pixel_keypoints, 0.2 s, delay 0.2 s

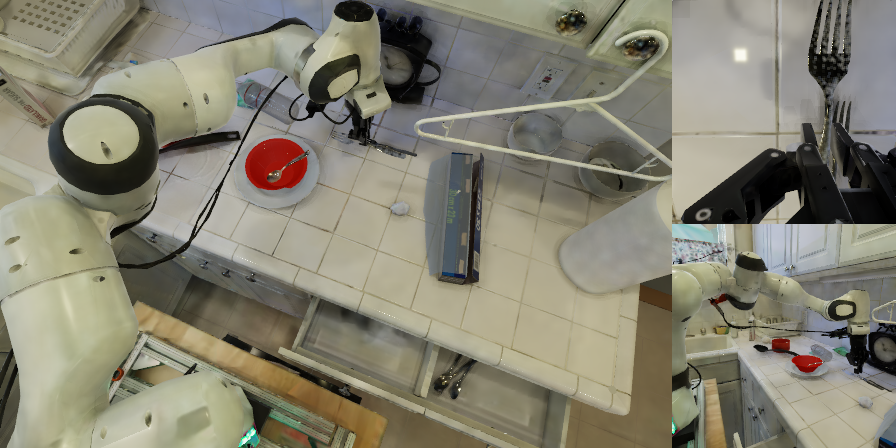R 71 -217 925, 11 42 90, 36 -86 36, 18. Camera 811, 0 -38 -93

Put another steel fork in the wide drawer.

R521317508522378505528357508
